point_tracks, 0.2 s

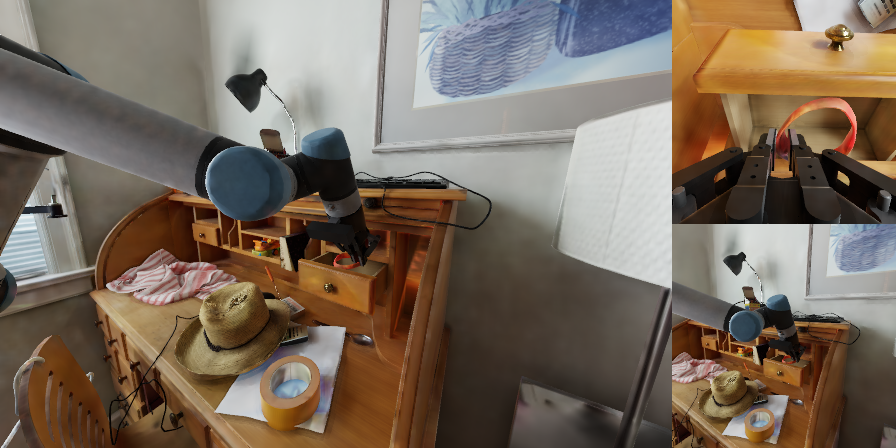R 57 84 528, 27 77 58, -85 -10 52, 11. Camera 436, 1 -98 -19
0: (347.5, 220.2, 0.458)
1: (364.8, 259.1, 0.520)
2: (353.5, 256.8, 0.536)

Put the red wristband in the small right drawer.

0: (346.8, 230.2, 0.468)
1: (361.5, 267.0, 0.533)
2: (354.3, 265.3, 0.543)
